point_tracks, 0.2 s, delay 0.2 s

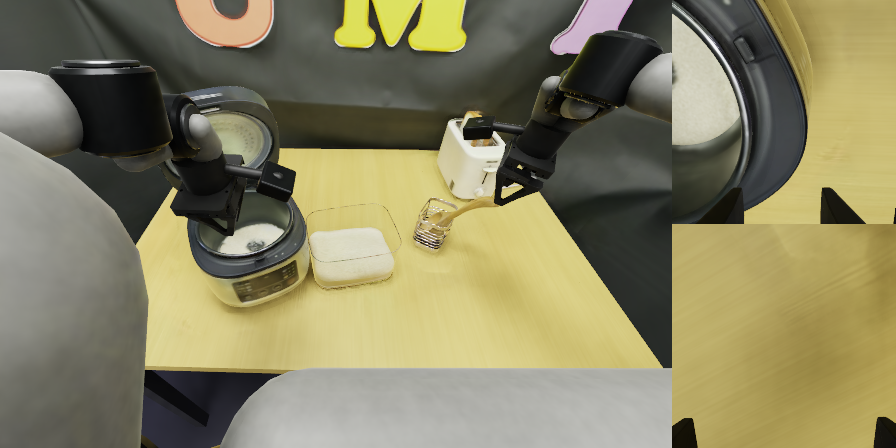R 299 -61 534, -9 64 77, 50 -64 59, 57. L -161 -1 453, 0 62 79, -4 79 -62, 25. Base. Camera 623, 0 -69 -72
0: (546.8, 131.0, 0.442)
1: (500.4, 202.7, 0.512)
2: (507.6, 178.1, 0.557)
10: (200.4, 161.2, 0.358)
11: (225.1, 235.3, 0.439)
12: (232.9, 212.0, 0.467)
base: (0.000, 0.000, 0.000)

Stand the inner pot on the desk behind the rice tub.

0: (546.7, 130.9, 0.442)
1: (500.4, 202.8, 0.511)
2: (507.6, 177.9, 0.557)
10: (200.0, 174.5, 0.389)
11: (223.3, 242.1, 0.469)
12: (230.7, 219.5, 0.497)
